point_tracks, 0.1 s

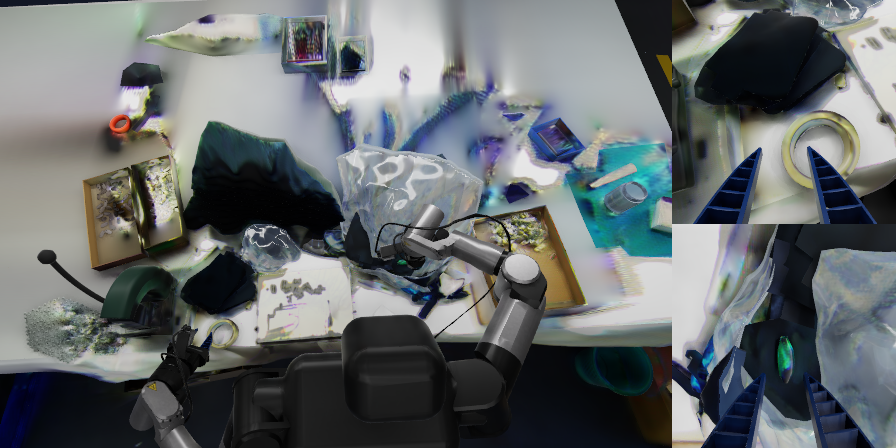R 244 114 1286, 2 36 93, -16 -92 36, 37. L -425 353 1220, 17 -38 91, 97 21 -10, 44. Camera 1328, -1 -36 -93
0: (415.1, 247.1, 1.174)
1: (410.7, 266.2, 1.275)
2: (406.9, 250.0, 1.296)
10: (182.3, 361.5, 1.111)
11: (212.1, 337.2, 1.217)
12: (193.1, 332.3, 1.223)

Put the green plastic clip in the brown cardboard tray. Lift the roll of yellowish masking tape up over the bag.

0: (414.4, 247.7, 1.179)
1: (410.2, 266.7, 1.281)
2: (406.2, 250.4, 1.301)
10: (183.8, 360.2, 1.119)
11: (213.2, 336.1, 1.224)
12: (194.4, 331.3, 1.231)
